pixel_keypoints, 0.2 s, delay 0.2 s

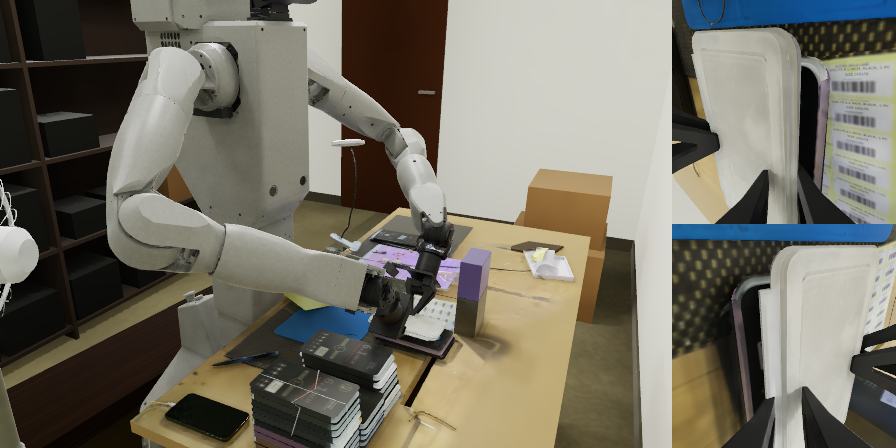R 145 235 1195, 33 51 80, 37 -85 38, 16. L 186 211 1264, -34 90 -27, 37 40 84, 17. Camera 679, 0 -94 -34

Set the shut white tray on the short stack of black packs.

R552629493564667494568650492 L593569493581640489578635494
